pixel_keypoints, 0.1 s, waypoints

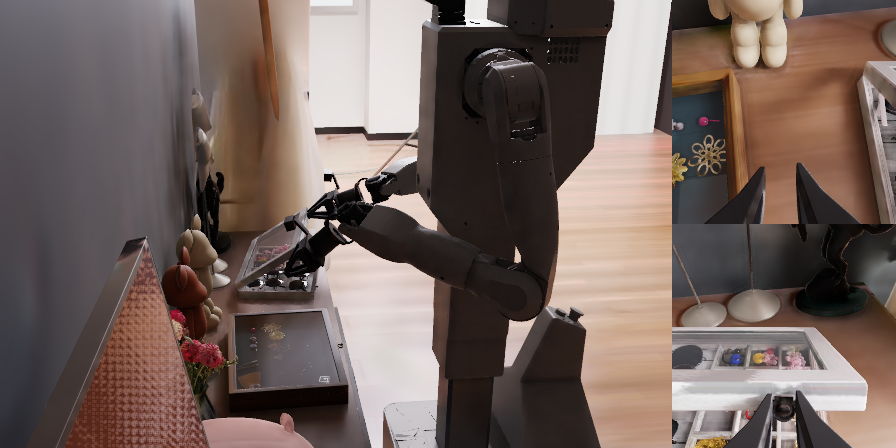R -71 -31 2277, -93 33 16, 4 -34 94, 14. L -115 115 1922, -74 62 26, 4 -34 94, 19. Camera 900, 0 -94 -34

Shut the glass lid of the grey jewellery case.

R517469502478494505479489501 L490525500454566498453574501
